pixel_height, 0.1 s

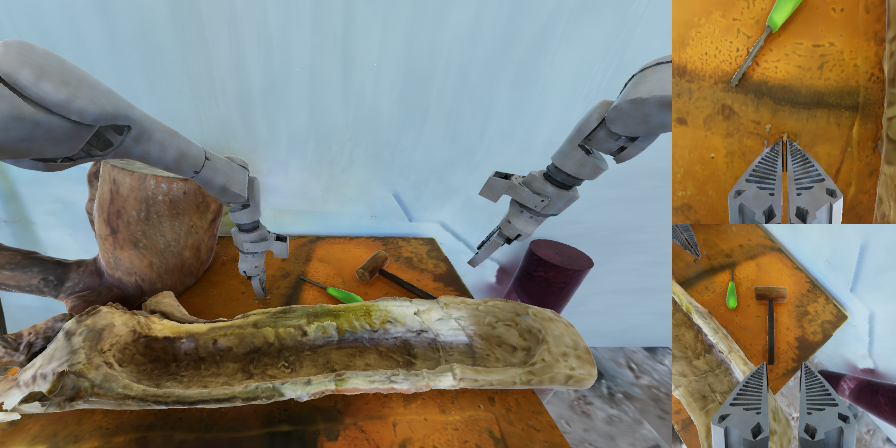R 364 375 499, -17 94 30, 66 -12 74, 60. L -218 557 534, 0 100 0, 8 0 -100, 5. Base. Camera 581, 0 50 87, 100 -1 0

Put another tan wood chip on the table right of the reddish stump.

R479254206500500500501 L263294024500500500517 B500500500
